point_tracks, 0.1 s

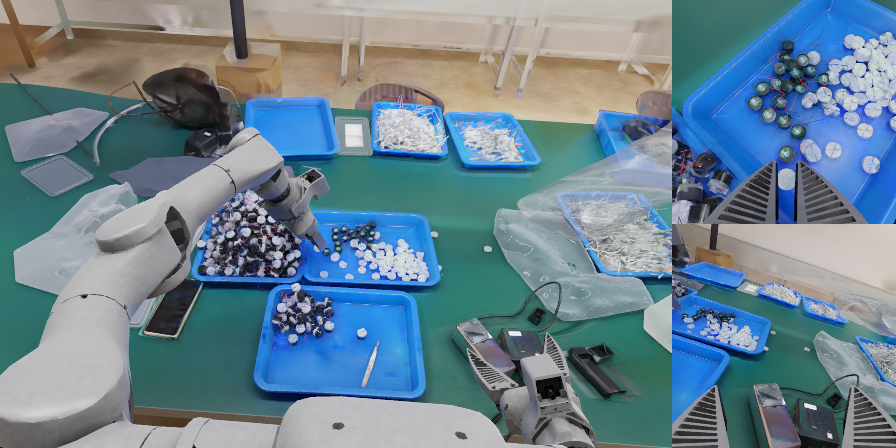R 291 209 791, 4 -33 94, 97 -23 -12, 119. L -42 48 1145, 31 48 82, 65 53 -55, 17. Camera 852, 4 -75 -66
0: (535.0, 396.8, 0.677)
1: (467.9, 356.7, 0.799)
2: (551.3, 340.2, 0.783)
10: (300.4, 219.7, 1.046)
11: (323.4, 247.8, 1.135)
12: (314.0, 239.5, 1.155)

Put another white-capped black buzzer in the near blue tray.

0: (535.0, 396.8, 0.677)
1: (467.9, 356.7, 0.799)
2: (551.2, 340.3, 0.783)
10: (301.5, 219.8, 1.045)
11: (323.3, 246.9, 1.136)
12: (315.9, 240.3, 1.152)
